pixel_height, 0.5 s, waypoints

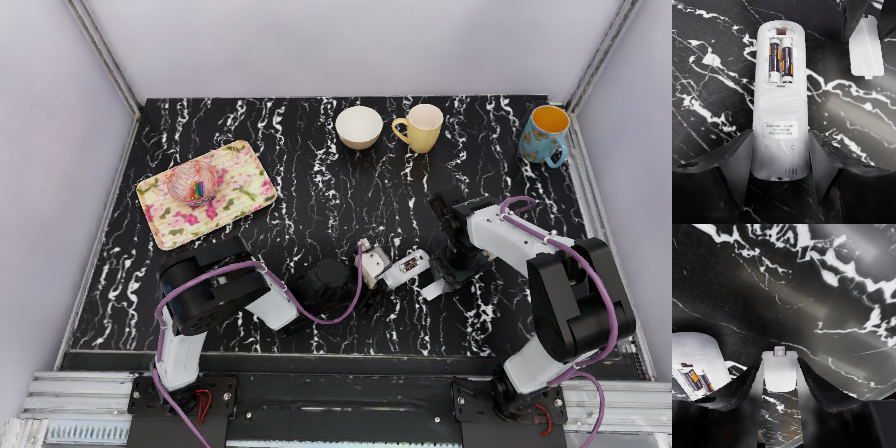R 190 919 386, 12 99 5, 50 -2 -87, 26. L 63 933 398, 81 35 47, 51 0 -86, 46. Camera 952, -3 87 50, 100 4 0

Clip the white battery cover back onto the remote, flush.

R420249071501500497489 L382282017499500502483
